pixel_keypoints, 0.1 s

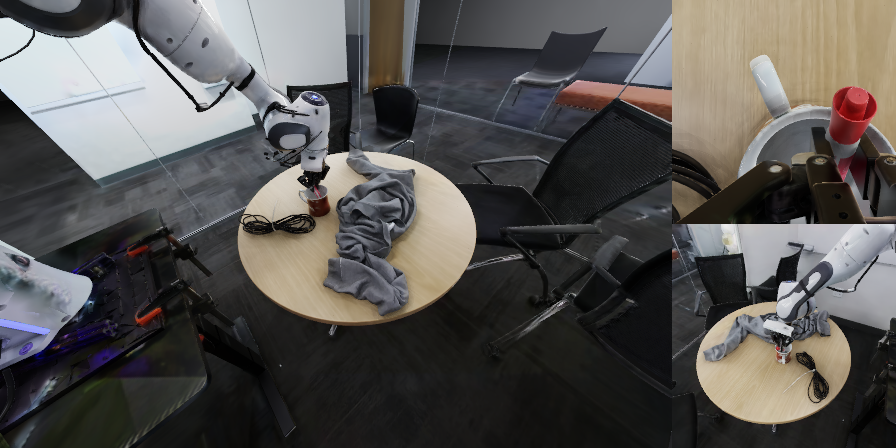R -86 -143 831, -10 50 86, 75 -53 39, 17. Camera 589, -10 -69 -72

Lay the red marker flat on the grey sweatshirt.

R469384442468428447473424440
